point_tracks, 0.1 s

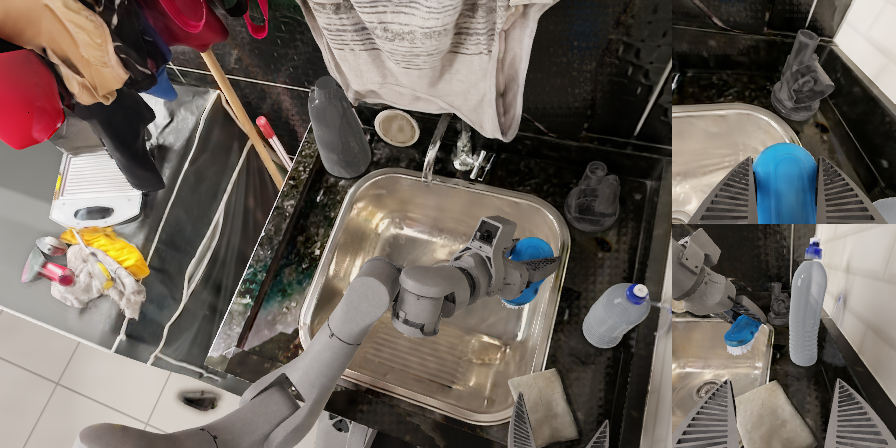R 342 291 811, 41 -63 66, 91 23 -35, 111. L 358 53 959, 72 -15 68, 68 37 -64, 70. Camera 1197, -21 -42 -88
0: (549.0, 490.0, 0.732)
1: (516.2, 399.7, 0.834)
2: (607.1, 430.0, 0.789)
10: (500.6, 267.0, 0.878)
11: (558.1, 263.8, 0.930)
12: (512.6, 243.8, 0.988)

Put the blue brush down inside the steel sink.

0: (544.4, 473.8, 0.738)
1: (512.5, 387.1, 0.838)
2: (596.9, 411.8, 0.798)
10: (484.1, 271.6, 0.893)
11: (539.8, 266.0, 0.948)
12: (498.1, 248.0, 1.002)
